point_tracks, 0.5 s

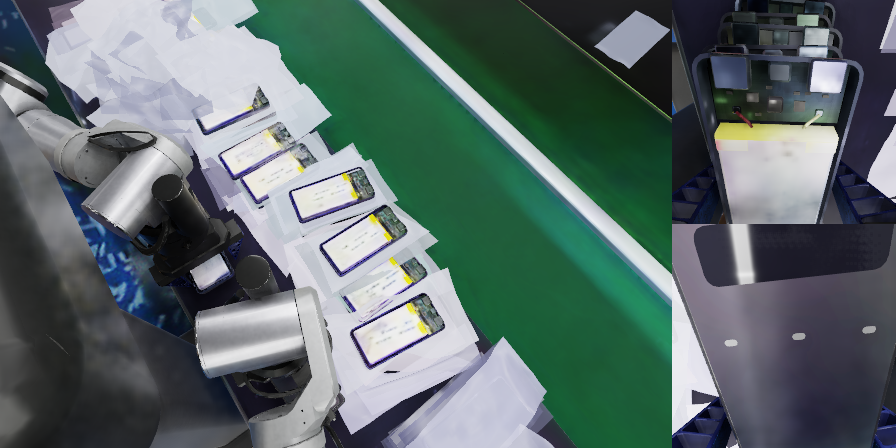R -83 209 680, 0 41 91, -82 52 -23, 87. L -222 79 743, 0 42 91, 82 -52 24, 87. Camera 728, 0 -41 -91
0: (275.2, 340.8, 0.571)
1: (312.6, 333.2, 0.692)
2: (257.0, 372.3, 0.667)
10: (189.9, 242.8, 0.634)
11: (237.6, 252.0, 0.756)
12: (184.2, 285.0, 0.730)

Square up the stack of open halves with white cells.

0: (248.2, 306.7, 0.590)
1: (289.6, 300.4, 0.715)
2: (229.1, 341.0, 0.687)
10: (167.9, 206.4, 0.658)
11: (221.4, 221.6, 0.779)
12: (163.5, 256.0, 0.751)
